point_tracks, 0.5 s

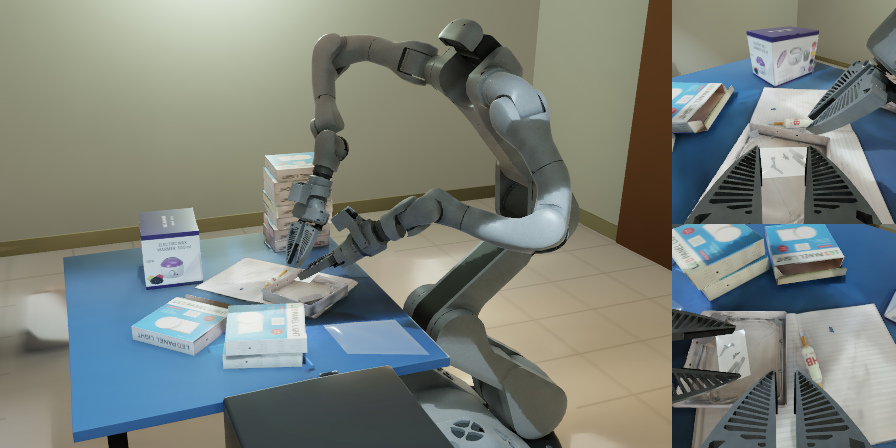R -114 99 2044, -30 95 -8, -80 -21 56, 23. L -72 123 1970, -76 43 49, 39 -31 87, 60. Camera 872, 0 -94 -34
0: (307.8, 218.6, 2.053)
1: (300.5, 262.0, 2.032)
2: (288.5, 258.3, 2.056)
10: (343.2, 251.8, 1.910)
11: (315.0, 265.0, 2.004)
12: (302.2, 276.1, 1.935)

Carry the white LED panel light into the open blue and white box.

0: (307.8, 218.7, 2.053)
1: (300.5, 262.0, 2.032)
2: (288.6, 258.3, 2.056)
10: (339.8, 251.2, 1.917)
11: (311.0, 264.9, 2.008)
12: (299.6, 275.3, 1.944)
